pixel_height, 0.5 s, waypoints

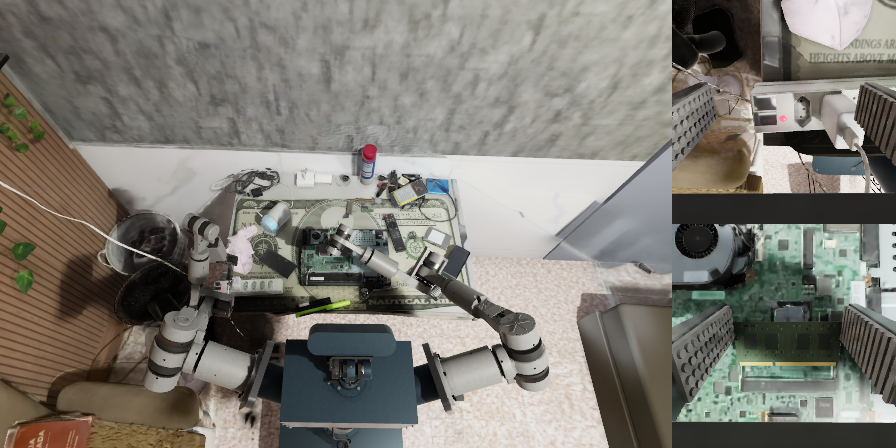R -1 1287 645, 1 89 46, 100 -1 0, 66. L -405 1230 537, 0 100 -1, 100 0 2, 81. Camera 1341, 0 86 51, 100 -1 0

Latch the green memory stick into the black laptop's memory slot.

R334251049500501500498 L220269111
